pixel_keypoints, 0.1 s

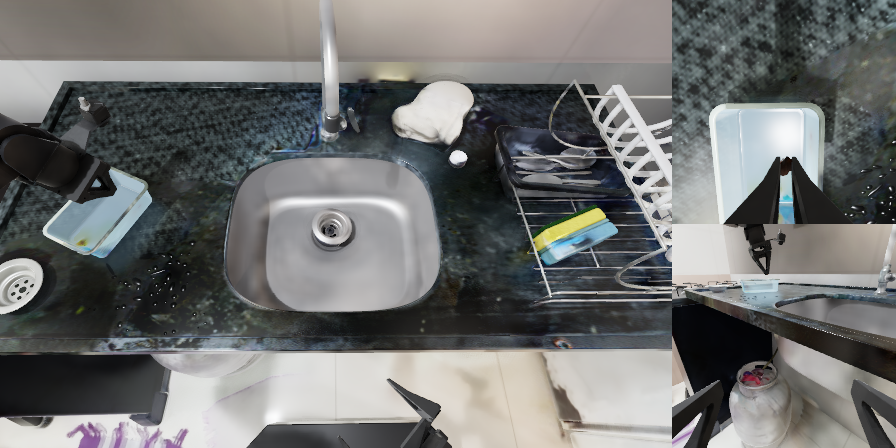R 48 269 494, -71 -63 31, 71 -62 33, 99. L -371 -57 563, 8 22 97, 90 40 -17, 8. Camera 553, 1 -46 -89

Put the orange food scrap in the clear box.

R601877500503836498562732501 L210401559277450548268443545
